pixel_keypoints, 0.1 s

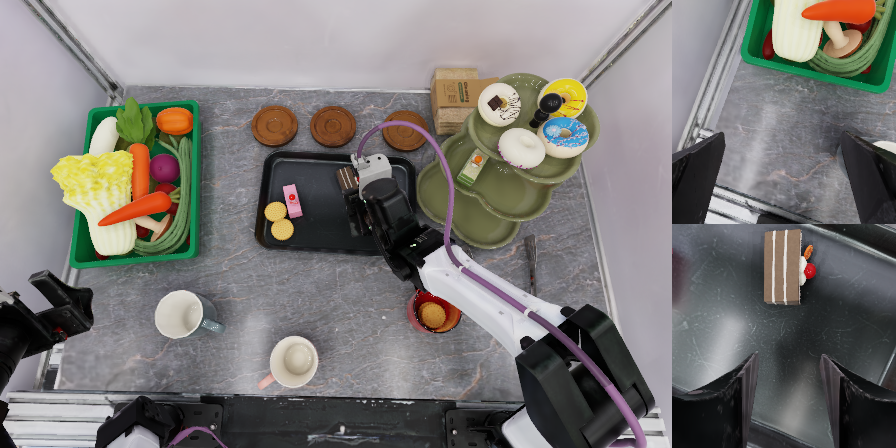R 63 -35 757, -25 -48 84, 94 -34 9, 51. L -419 116 532, -27 -51 82, 94 -32 11, 92. Camera 766, 0 -31 -95

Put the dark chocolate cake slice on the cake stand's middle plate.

R547508485511463476541450476 L179721500
